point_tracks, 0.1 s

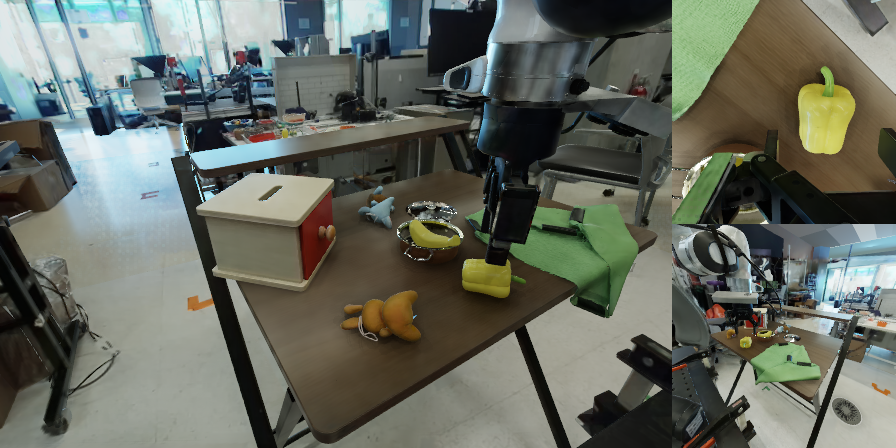R 193 25 403, 2 89 46, -31 44 -84, 74. Camera 279, -4 -89 -45
0: (514.8, 147.0, 0.349)
1: (489.2, 226.9, 0.443)
2: (496.2, 264.7, 0.364)

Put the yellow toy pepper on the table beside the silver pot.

0: (533.8, 90.0, 0.318)
1: (504.9, 189.4, 0.411)
2: (516.1, 221.3, 0.332)
